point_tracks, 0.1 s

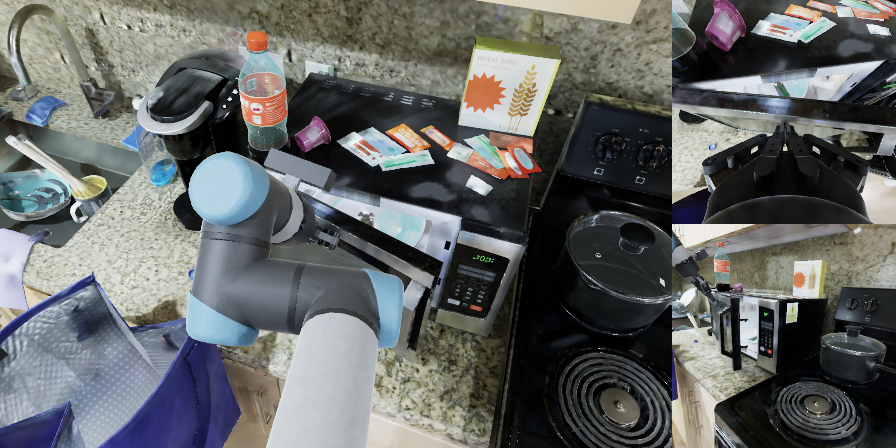R -33 17 784, 28 19 94, 88 35 -33, 1. Camera 859, 0 -68 -74
0: (286.4, 219.5, 0.671)
1: (309.1, 232.3, 0.787)
2: (320.8, 237.2, 0.780)

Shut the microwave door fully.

0: (301.7, 209.8, 0.681)
1: (320.8, 223.0, 0.798)
2: (332.2, 227.3, 0.792)
